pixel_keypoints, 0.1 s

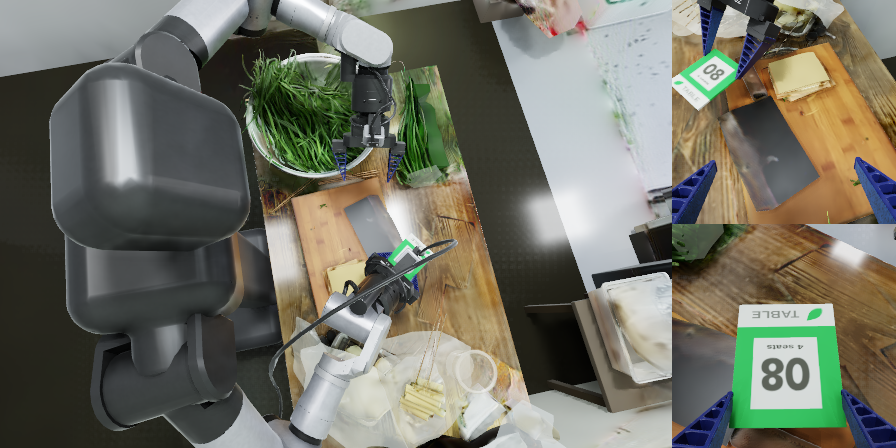R 167 104 949, 47 -33 82, 72 67 -15, 79. L 73 -110 906, -3 93 38, -100 -4 1, 103. Camera 1057, 0 -23 -97

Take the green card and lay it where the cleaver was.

R553596517561548515584592513 L533355500503430500557433500
